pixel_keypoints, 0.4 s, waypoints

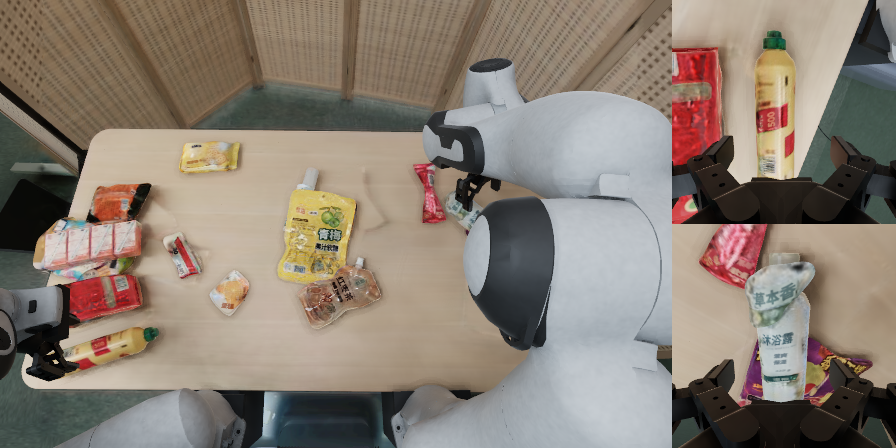R 346 -62 866, 24 65 72, 80 -55 23, 85. L -521 237 722, 4 49 87, 32 82 -48, 85. Camera 903, 1 -37 -93

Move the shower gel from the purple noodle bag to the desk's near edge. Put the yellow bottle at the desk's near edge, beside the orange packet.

R644448587628516580656482578 L230672643267724628266655620
